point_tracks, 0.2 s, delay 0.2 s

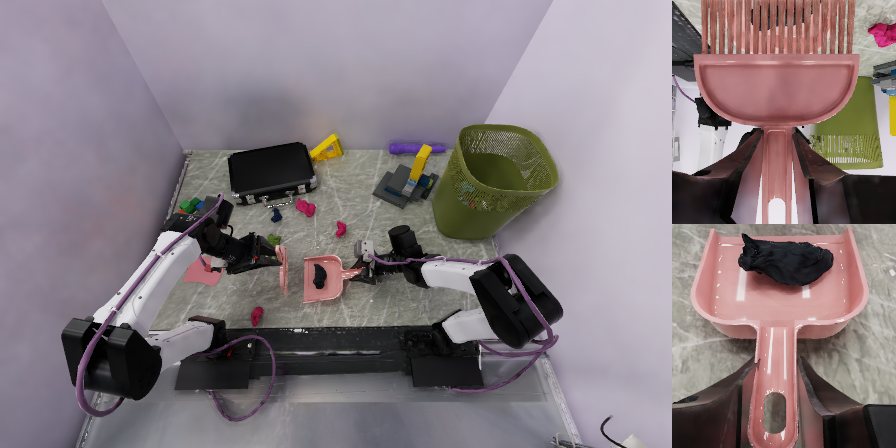R 49 150 852, -92 21 33, -2 -87 49, 26. L -155 91 738, 57 39 72, -6 -86 51, 22. Camera 858, 2 -52 -86
0: (392.1, 268.0, 0.812)
1: (352.7, 281.9, 0.840)
2: (352.0, 267.1, 0.863)
10: (237.5, 243.5, 0.651)
11: (276.1, 251.9, 0.748)
12: (275.3, 267.0, 0.727)

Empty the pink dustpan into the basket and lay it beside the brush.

0: (394.9, 265.1, 0.796)
1: (352.4, 273.0, 0.808)
2: (351.9, 266.3, 0.818)
10: (223.4, 253.6, 0.615)
11: (256.0, 267.1, 0.719)
12: (256.0, 274.6, 0.709)
